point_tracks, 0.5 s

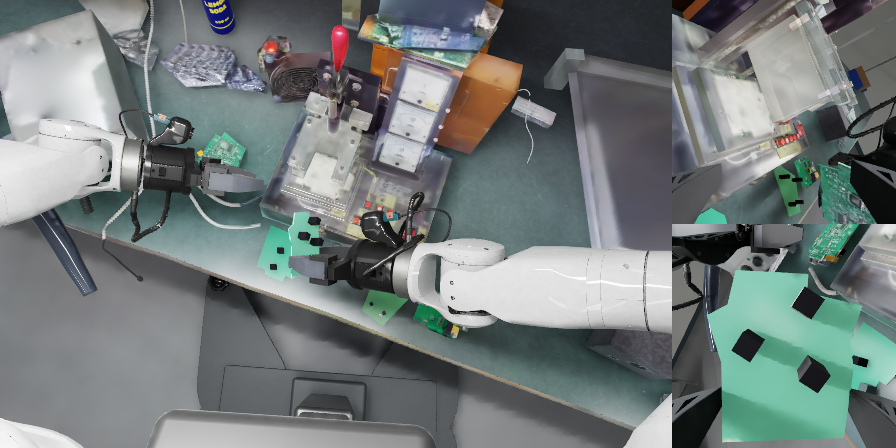R -41 56 751, -85 -9 52, 52 -12 84, 73. L -133 -69 772, 94 9 33, 30 23 -93, 89. Camera 884, 0 -29 -96
0: (379.2, 271.6, 0.690)
1: (291.2, 266.5, 0.712)
2: (325.7, 255.2, 0.791)
10: (172.6, 170.6, 0.732)
11: (257.4, 185.8, 0.721)
12: (247.6, 175.6, 0.822)

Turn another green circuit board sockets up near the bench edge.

0: (374.2, 278.7, 0.689)
1: (294.3, 274.4, 0.737)
2: (329.6, 266.4, 0.797)
10: (168.7, 160.5, 0.736)
11: (255.1, 179.7, 0.749)
12: (234.6, 170.3, 0.843)
